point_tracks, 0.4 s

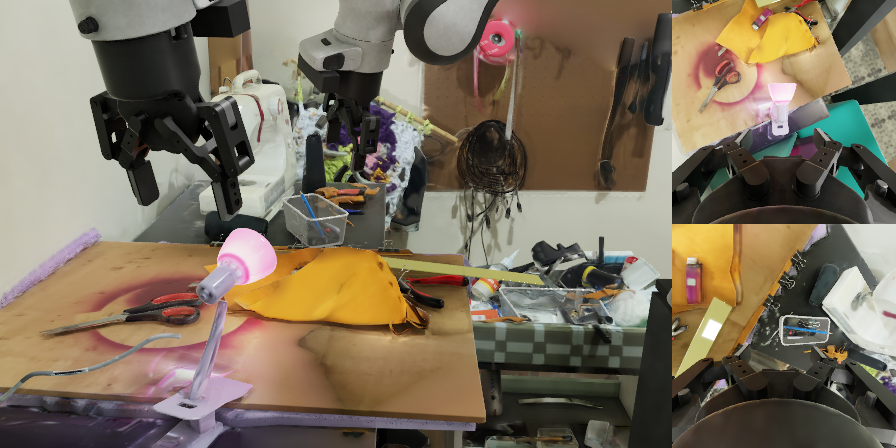R 13 -114 1081, -14 80 58, -42 -58 70, 85. L -130 -19 594, 12 85 51, 88 15 -46, 85. Camera 409, 0 -95 -31
0: (355.7, 83.3, 1.011)
1: (358.5, 169.9, 1.044)
2: (330.7, 136.8, 1.118)
10: (151.6, 69.9, 0.533)
11: (235.5, 210.7, 0.570)
12: (142.9, 194.9, 0.618)

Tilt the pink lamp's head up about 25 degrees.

0: (355.7, 83.4, 1.011)
1: (358.6, 170.0, 1.044)
2: (330.7, 136.7, 1.118)
10: (148.5, 70.8, 0.534)
11: (233.6, 210.1, 0.573)
12: (141.5, 194.0, 0.621)
